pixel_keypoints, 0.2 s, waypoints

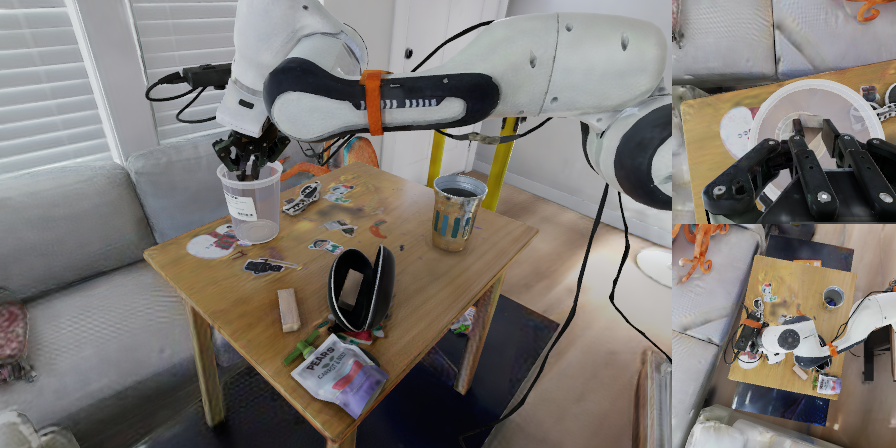R -163 -93 725, -28 57 77, 82 -27 50, 26. Camera 436, 1 -85 -53

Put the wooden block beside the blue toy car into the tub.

R420364521403436524419431515
